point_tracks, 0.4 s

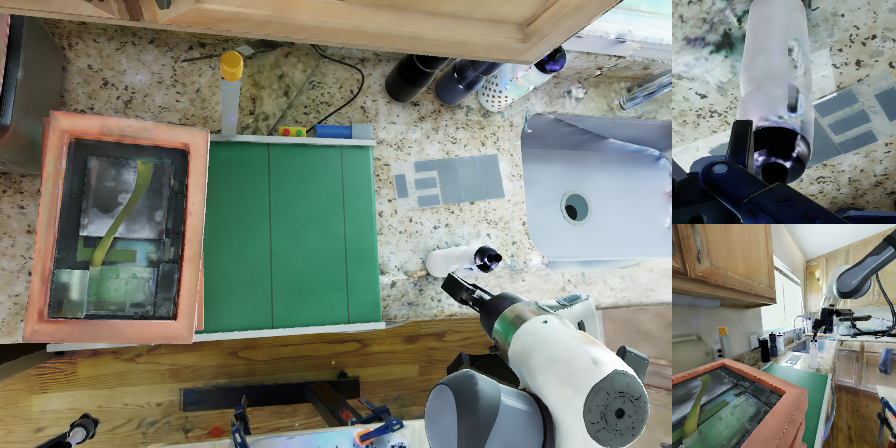R 228 111 748, -9 -17 98, -88 -44 -16, 88. Camera 934, 24 -13 -96
0: (507.6, 318.5, 0.630)
1: (500.5, 304.3, 0.757)
2: (446.4, 277.3, 0.739)

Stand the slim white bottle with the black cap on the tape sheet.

0: (525.8, 311.0, 0.632)
1: (518.8, 295.6, 0.757)
2: (465.5, 266.9, 0.741)
